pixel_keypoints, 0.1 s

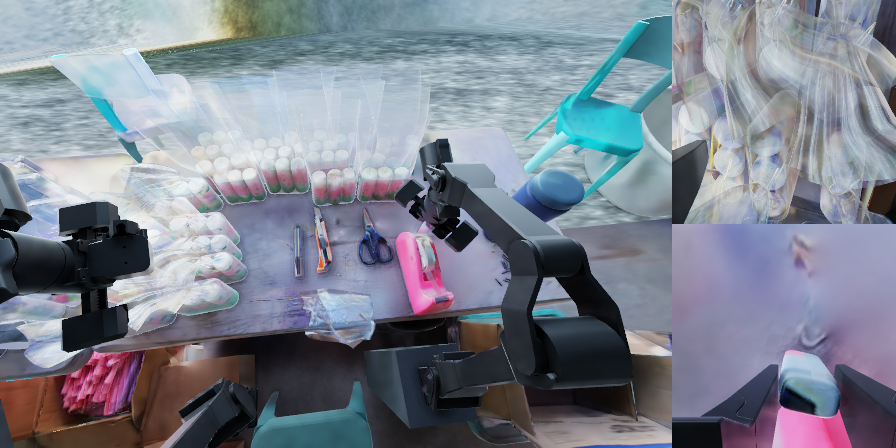R 230 -2 634, 20 27 94, 67 67 -33, 22. L -328 80 404, -10 26 96, 27 94 -22, 86. Camera 635, 0 -45 -89

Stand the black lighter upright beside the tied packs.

R603470478590490477598499487 L222565500
